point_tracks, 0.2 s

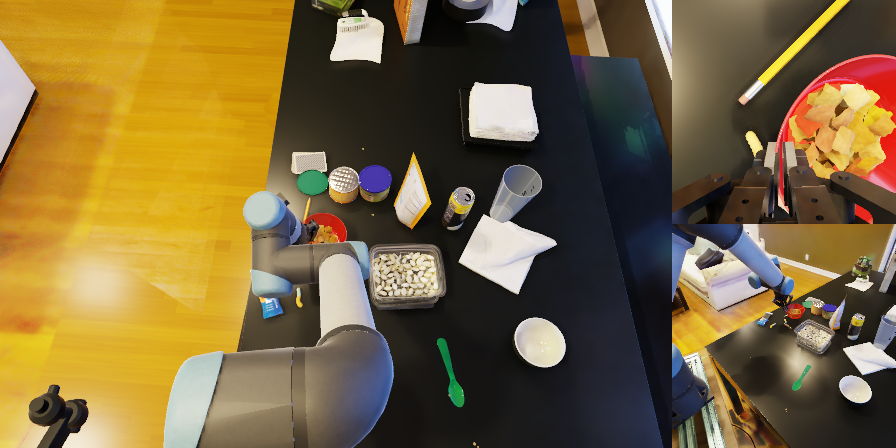R -78 58 1131, 21 29 93, 76 -65 4, 3. Camera 1116, 0 -46 -89
0: (289.7, 234.2, 1.019)
1: (300.7, 250.6, 1.131)
2: (307.9, 244.5, 1.132)

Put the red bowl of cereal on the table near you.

0: (287.1, 271.9, 0.983)
1: (299.8, 286.4, 1.093)
2: (307.3, 282.3, 1.092)
